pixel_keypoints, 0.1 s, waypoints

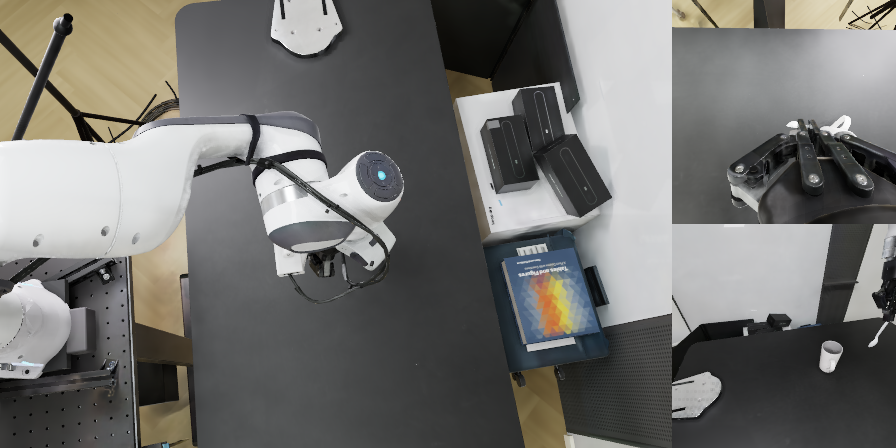R -48 51 974, -31 32 89, -14 -95 29, 9. Camera 1247, 0 -28 -96

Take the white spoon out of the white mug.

R497535491475579487471564484
